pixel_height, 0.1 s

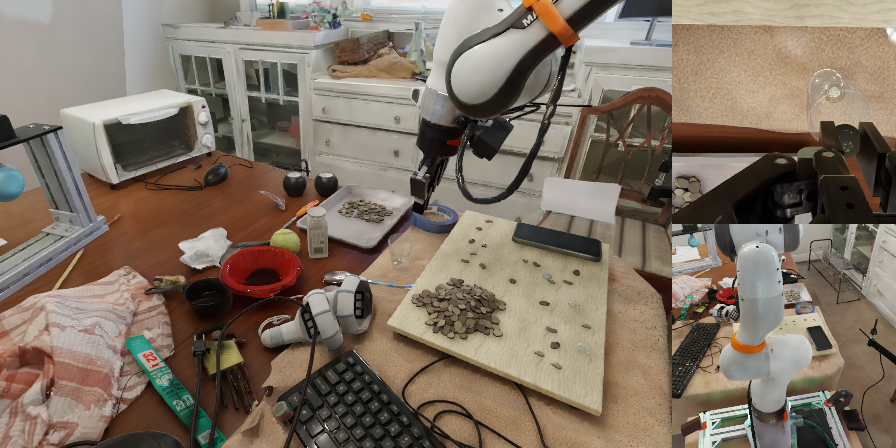R 159 348 659, -11 99 8, -53 1 -85, 17. Camera 501, 0 51 86, 100 0 0

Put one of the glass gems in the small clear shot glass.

R413213133495500493484
